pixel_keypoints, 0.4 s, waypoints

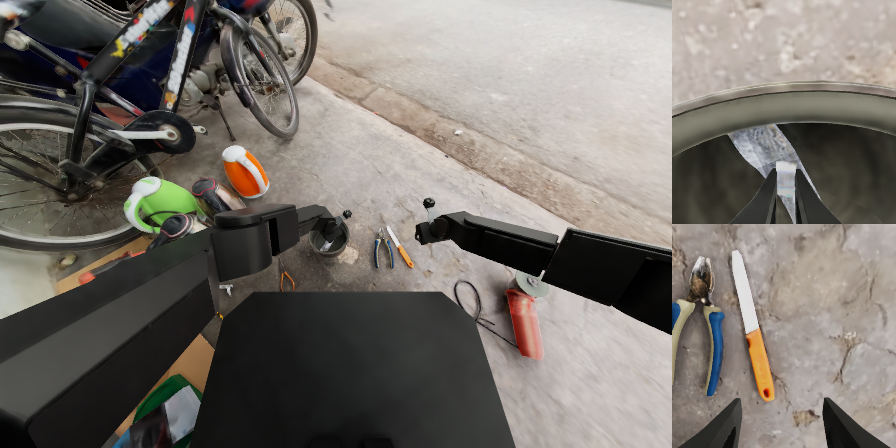R 311 42 664, -3 25 97, 98 -17 8, 49. L -18 51 792, 14 41 90, 57 71 -41, 11. Base. Camera 752, -1 -49 -87

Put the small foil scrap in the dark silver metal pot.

R607506500577521500597514500 L492500495499524492493512501 B500500500
